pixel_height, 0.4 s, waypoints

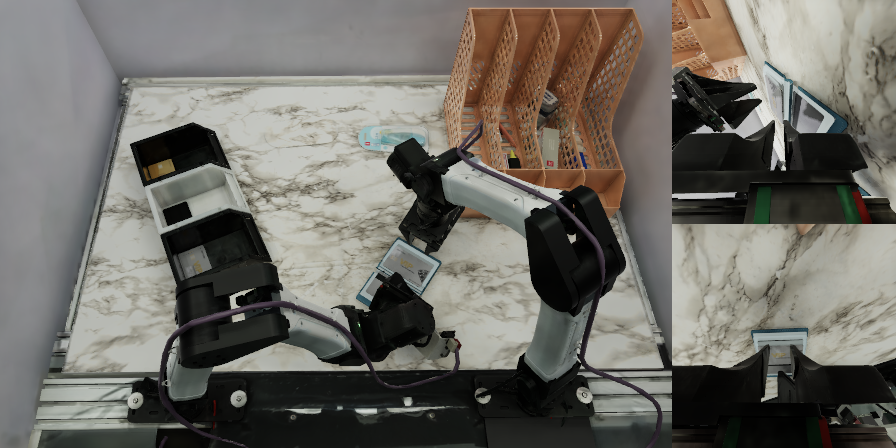R 167 906 463, 15 97 18, 81 -2 -58, 34. L 116 914 378, 47 55 69, -31 83 -45, 15. Camera 955, 0 87 49, 100 0 0

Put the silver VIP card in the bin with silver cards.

R420245036500498500500 L401282034500497501499
